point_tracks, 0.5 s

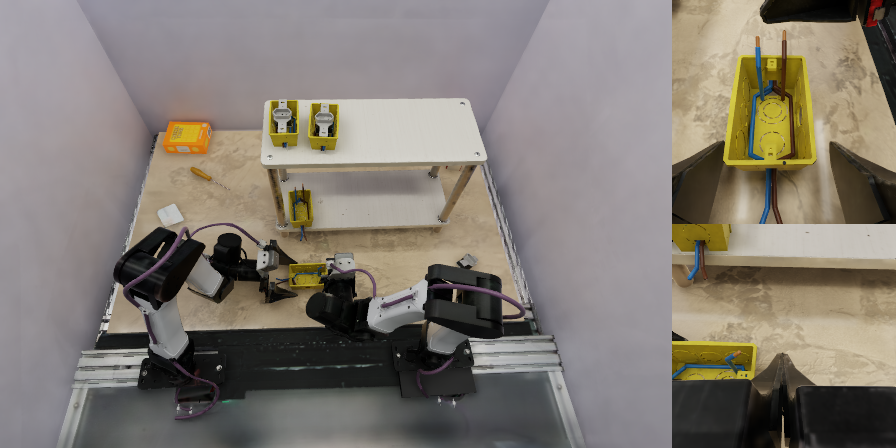R 3 117 977, -7 -72 69, 100 -6 4, 0. L -115 147 1009, 97 8 22, 5 85 -53, 86. Camera 983, 3 -50 -87
0: (340.9, 308.8, 0.894)
1: (333.4, 268.9, 0.976)
2: (341.0, 268.5, 0.977)
10: (248.1, 276.0, 0.982)
11: (293.2, 296.7, 0.980)
12: (293.6, 260.7, 1.037)

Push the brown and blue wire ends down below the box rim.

0: (341.0, 308.7, 0.894)
1: (333.9, 268.6, 0.976)
2: (341.6, 268.1, 0.976)
10: (251.9, 275.2, 0.990)
11: (297.0, 295.1, 0.988)
12: (296.8, 259.0, 1.043)
